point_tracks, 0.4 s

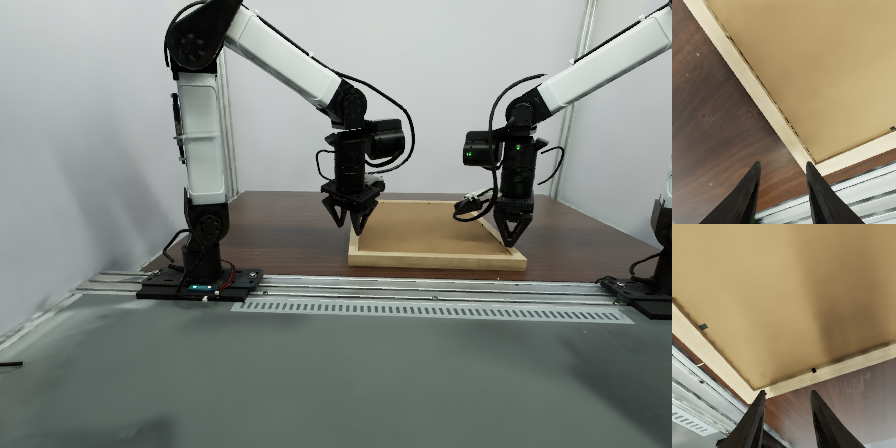R 355 26 728, 5 94 34, 45 -33 83, 44. L 29 3 742, 3 83 55, 76 34 -55, 46. Camera 303, 0 -95 -31
0: (517.1, 179.1, 0.687)
1: (509.2, 242.6, 0.701)
2: (510.8, 231.4, 0.754)
10: (349.8, 172.8, 0.676)
11: (362.8, 231.0, 0.724)
12: (337.9, 220.2, 0.760)

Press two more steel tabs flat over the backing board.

0: (514.2, 181.7, 0.690)
1: (504.7, 244.2, 0.709)
2: (507.1, 232.4, 0.761)
10: (359.4, 169.2, 0.694)
11: (365.9, 231.3, 0.718)
12: (349.4, 218.9, 0.772)
